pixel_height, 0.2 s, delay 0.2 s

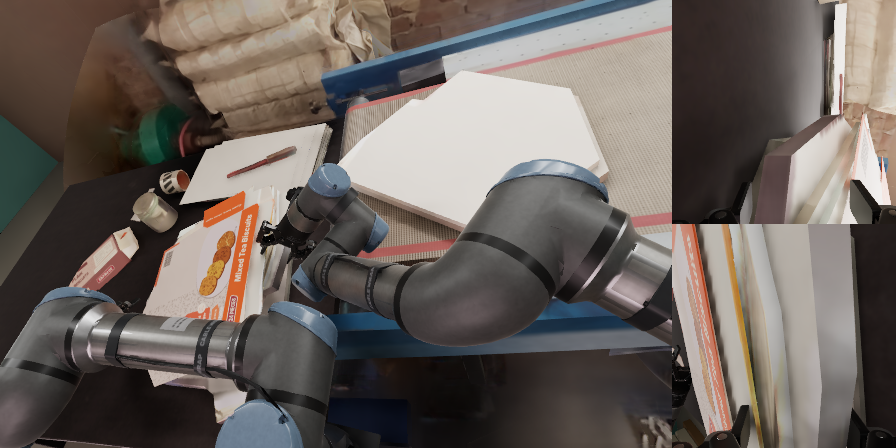R -435 722 574, -75 66 2, 65 75 -12, 65. L -947 832 572, 45 33 83, 11 -94 31, 69. Camera 899, -27 73 63, 94 35 0

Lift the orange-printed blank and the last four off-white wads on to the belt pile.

R275255177500500500461 L152301056500500500501
